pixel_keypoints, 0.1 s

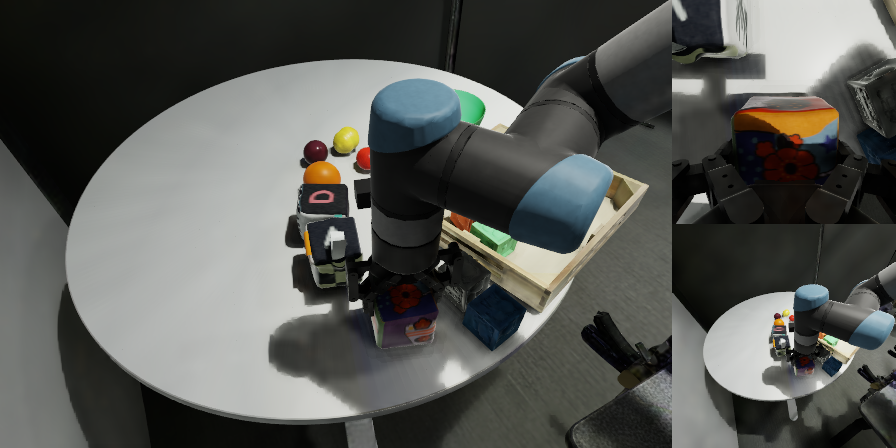R 87 104 568, 7 69 72, 99 -14 3, 74. Camera 547, -8 -69 -72

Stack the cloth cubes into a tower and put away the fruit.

R569532501527629501604612501
